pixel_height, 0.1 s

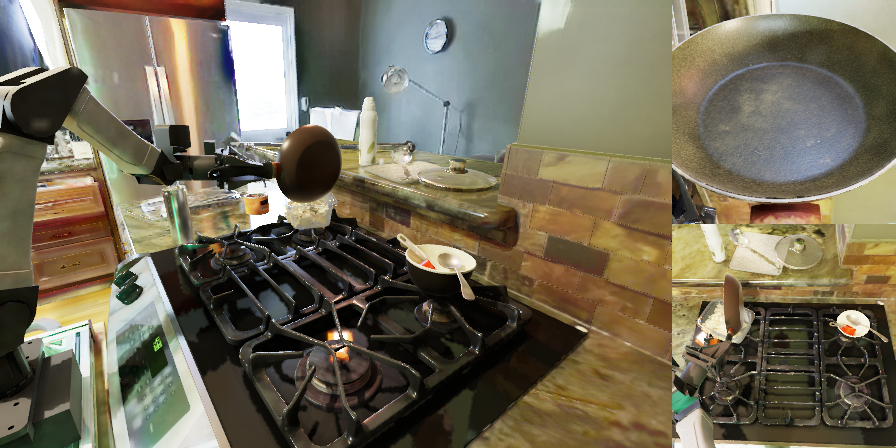R -177 162 753, 97 6 25, 7 -100 -5, 27. Camera 381, 0 36 93, 100 1 0

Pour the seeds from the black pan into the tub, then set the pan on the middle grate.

R249166242528502517473
